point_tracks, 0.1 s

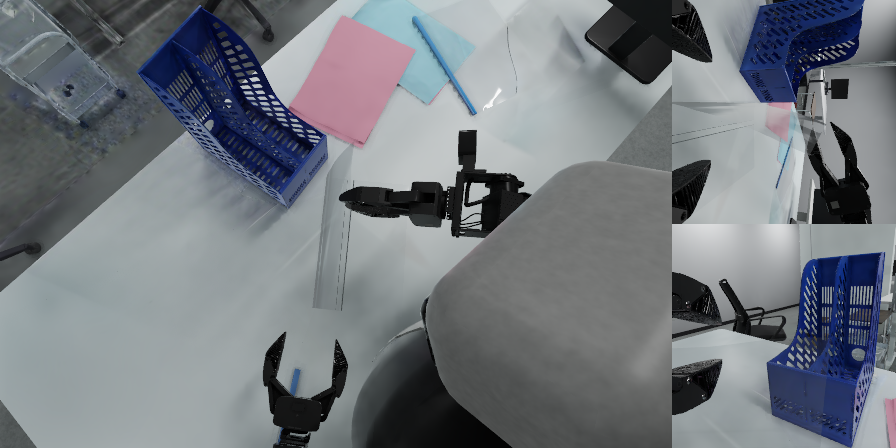R 22 -40 669, -93 -7 36, 34 26 91, 35. L -46 205 710, 14 -91 38, 99 14 -3, 92. Camera 860, 0 -22 -98
0: (415.8, 204.9, 0.625)
1: (343.4, 196.8, 0.644)
2: (352.8, 206.4, 0.694)
10: (300.5, 401.2, 0.664)
11: (340.9, 336.4, 0.708)
12: (282.4, 327.7, 0.712)

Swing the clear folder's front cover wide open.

0: (411.6, 204.5, 0.623)
1: (339.0, 196.6, 0.642)
2: (348.9, 206.3, 0.692)
10: (300.5, 401.4, 0.664)
11: (340.8, 336.5, 0.708)
12: (282.5, 327.9, 0.712)
